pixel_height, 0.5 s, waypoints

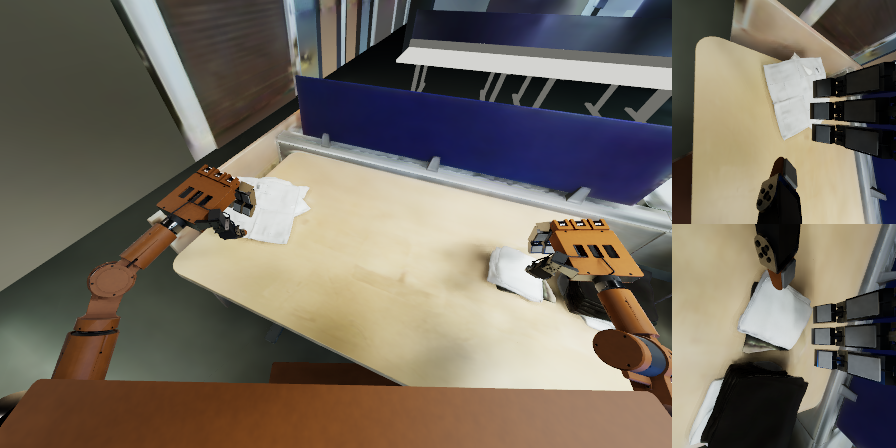R 600 593 374, 3 100 -1, -87 2 -49, 59, tips -131 -49 135, -160 -116 131, -137 -145 129, -115 -171 116. L -288 502 455, 0 100 -1, -37 1 93, 59, tips -133 58 130, -152 124 128, -127 151 128, -102 175 116. Base. Head 0 49. Camera 733, 0 74 67, 100 1 0

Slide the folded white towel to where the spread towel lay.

R518270057501507504499t500500500i500500500m500500500r500500500 L240224231500500500499t500500500m500500500r500500500 B500500501 E500499
